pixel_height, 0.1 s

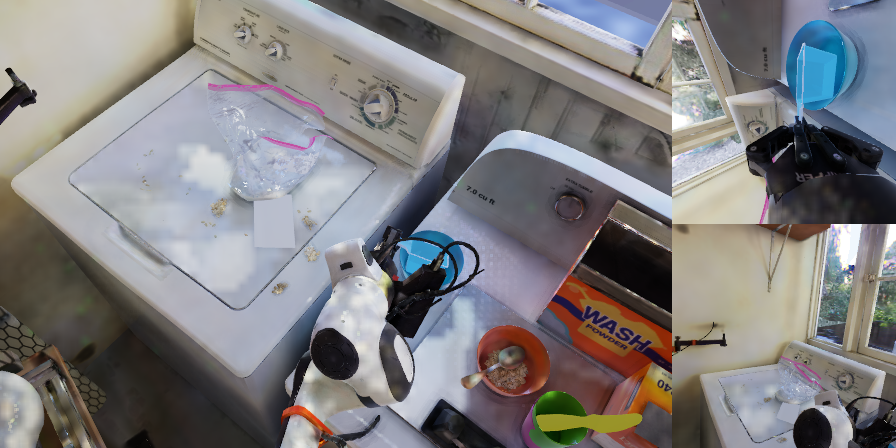R 102 864 527, 30 48 82, -31 87 -39, 5. Camera 934, 0 84 54, 100 0 0

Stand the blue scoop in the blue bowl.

R395237068504501501495
